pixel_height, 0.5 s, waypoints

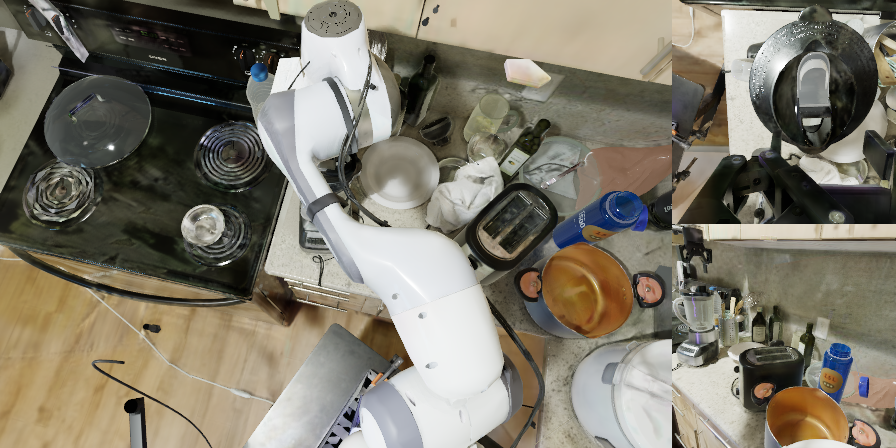R -7 773 403, -1 100 2, 20 -2 98, 69. Camera 1213, 0 95 30, 100 0 0

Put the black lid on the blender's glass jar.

R337157463497499499519
